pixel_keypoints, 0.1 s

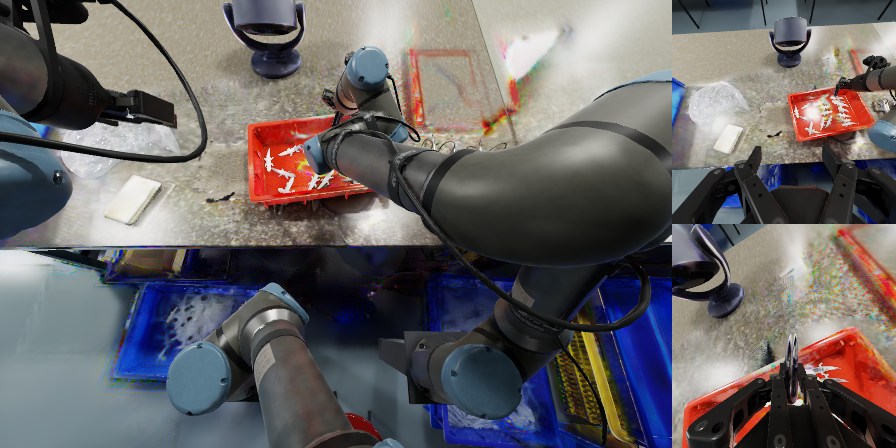R 15 -342 807, -14 -16 98, 92 34 19, 22. L -296 -161 415, 2 -15 99, 100 4 -1, 88. Camera 753, 0 -37 -93

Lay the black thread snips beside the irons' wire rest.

R552292509541316515546321507
